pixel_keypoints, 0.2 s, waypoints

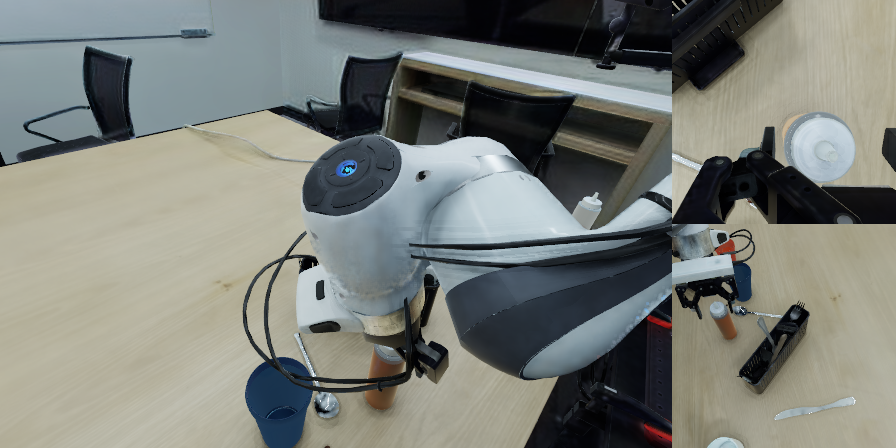R 87 179 479, 23 62 75, 72 41 -56, 80. Camera 546, 5 -82 -58

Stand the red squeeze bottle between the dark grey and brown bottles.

R546644521529661517584726522
